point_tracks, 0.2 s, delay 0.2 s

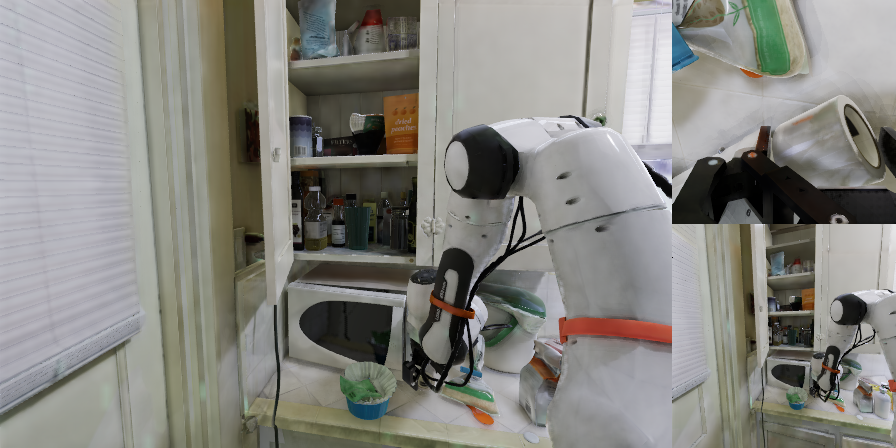R 243 426 896, 11 89 43, -80 34 -49, 76. Camera 561, 0 -99 -11
0: (424.6, 346.9, 0.844)
1: (435.7, 369.0, 0.920)
2: (412.4, 389.0, 0.873)

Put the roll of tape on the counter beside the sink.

0: (425.6, 329.8, 0.828)
1: (432.8, 358.3, 0.892)
2: (418.6, 369.4, 0.865)
